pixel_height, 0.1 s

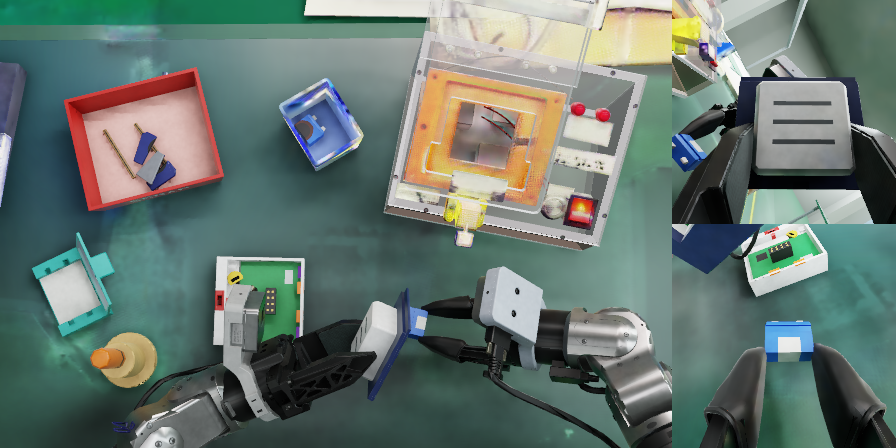R 99 800 25, -90 42 10, 23 27 93, 26. L 34 723 7, 89 -27 36, -8 -88 -47, 50. Camera 859, 1 99 15, 100 -1 0

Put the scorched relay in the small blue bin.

R435343092465505516474 L364344137500500500459
